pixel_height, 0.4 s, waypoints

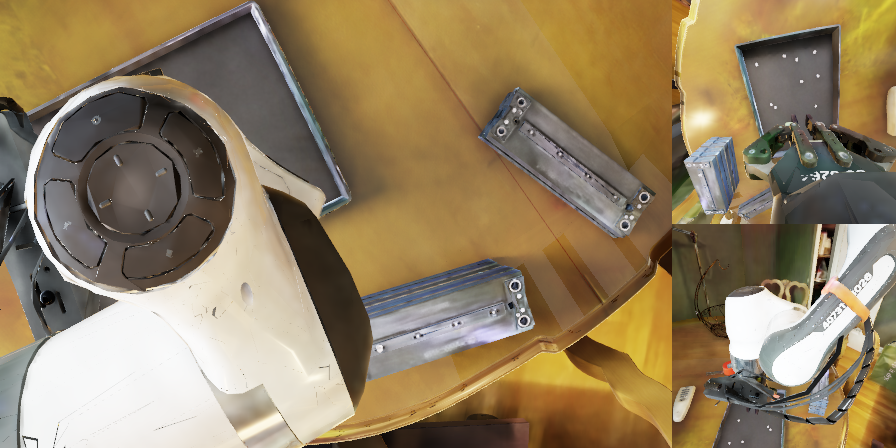R -34 606 -10, -2 100 1, -30 -2 95, 22. Camera 681, 15 98 -9, 99 -15 0

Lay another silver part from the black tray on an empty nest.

R156118026498503498499
